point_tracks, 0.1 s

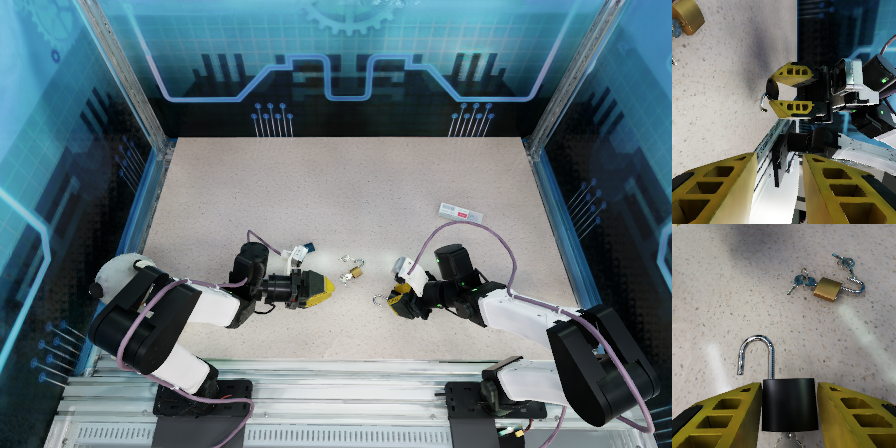R 138 169 945, -69 16 70, 44 -68 58, 32. L -18 149 896, 97 9 24, 26 -51 -82, 27. Camera 938, -1 -55 -83
0: (441.2, 295.0, 0.860)
1: (391.9, 305.7, 0.930)
2: (399.7, 288.2, 0.960)
10: (273.2, 288.9, 0.867)
11: (330.6, 287.6, 0.876)
12: (325.5, 295.6, 0.915)

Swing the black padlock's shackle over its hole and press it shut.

0: (430.5, 280.5, 0.860)
1: (380.1, 291.3, 0.919)
2: (381.1, 283.5, 0.930)
10: (276.0, 288.9, 0.871)
11: (333.0, 286.2, 0.882)
12: (328.0, 294.2, 0.920)
